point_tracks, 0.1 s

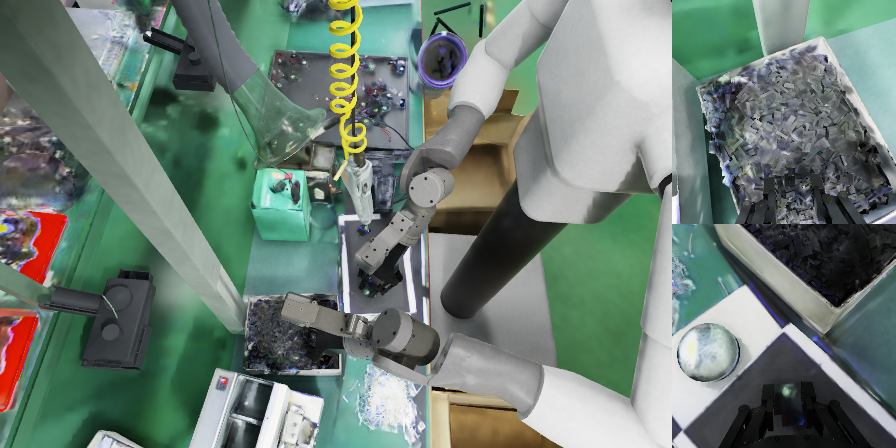R 67 132 900, -40 77 49, -76 -58 29, 21. L -46 209 806, -57 20 80, 31 -85 43, 27. Camera 893, 0 -46 -89
0: (396.5, 244.5, 0.842)
1: (376.9, 295.0, 0.894)
2: (361.0, 282.4, 0.906)
10: (349.3, 339.0, 0.710)
11: (314.8, 326.2, 0.816)
12: (306.2, 351.1, 0.796)

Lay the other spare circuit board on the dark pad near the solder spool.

0: (394.6, 246.7, 0.845)
1: (370.9, 293.8, 0.900)
2: (363.3, 287.7, 0.906)
10: (349.2, 339.8, 0.709)
11: (314.8, 327.2, 0.816)
12: (306.0, 352.4, 0.794)
